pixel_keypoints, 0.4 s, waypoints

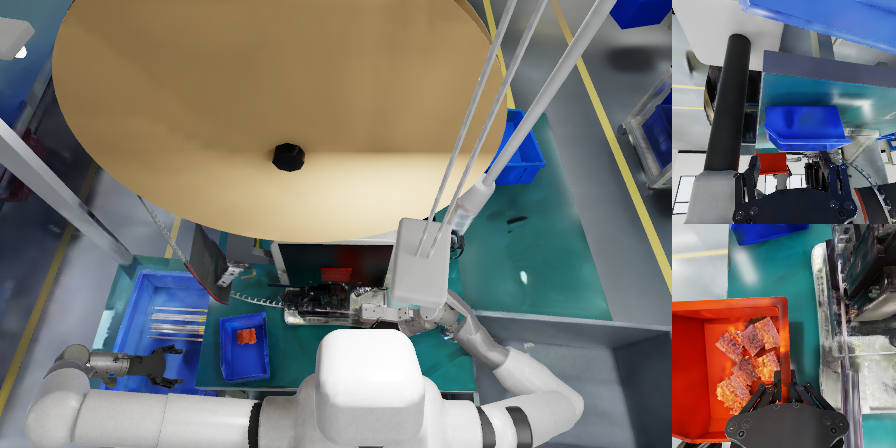R 90 318 1178, -62 42 66, 3 -83 55, 7. L -419 379 1125, 70 25 67, -20 -83 52, 72. Camera 1550, -1 -47 -88

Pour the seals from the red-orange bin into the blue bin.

R518666475489684482488674475 L298710500344685502344740499
